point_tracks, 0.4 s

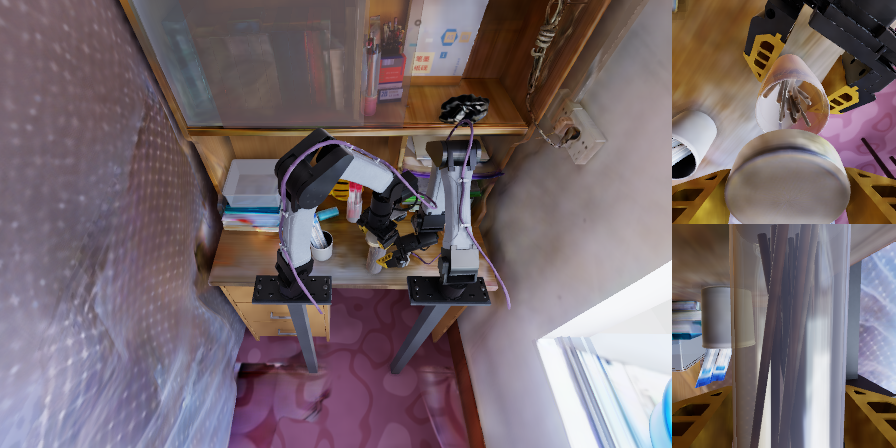R 137 97 1022, -93 33 18, 16 78 -60, 52. L 117 40 929, -1 60 80, 66 60 -44, 57. Camera 965, 0 -60 -80
0: (413.2, 241.8, 1.000)
1: (375.1, 244.4, 1.043)
2: (380.4, 262.8, 1.000)
10: (380.1, 211.9, 0.833)
11: (384.5, 245.5, 0.912)
12: (366.0, 229.6, 0.946)

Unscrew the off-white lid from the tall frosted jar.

0: (413.2, 241.8, 1.000)
1: (375.4, 245.2, 1.041)
2: (380.2, 262.0, 1.002)
10: (378.3, 209.8, 0.824)
11: (382.3, 242.9, 0.904)
12: (365.1, 228.8, 0.934)
